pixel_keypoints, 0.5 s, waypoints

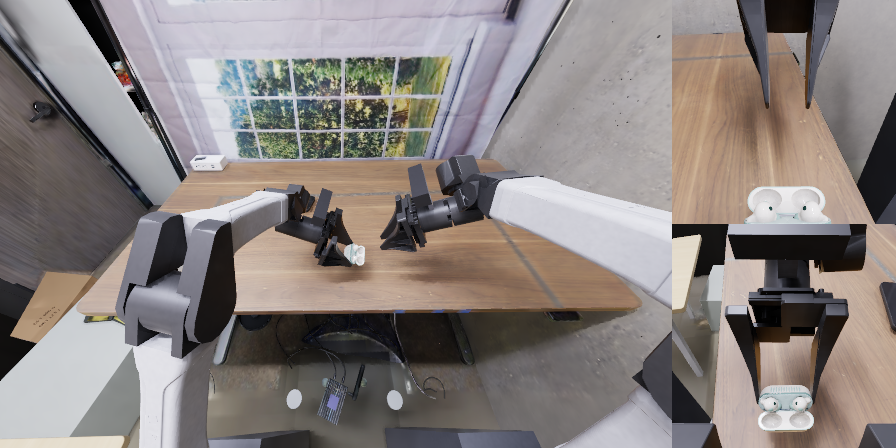R 117 42 497, -86 25 45, 15 -71 68, 29. L 33 79 555, 94 32 12, -15 71 -68, 58. Camera 547, -1 -69 -72

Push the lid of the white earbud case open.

R616514504561556470559509534 L471539557511567584512550531
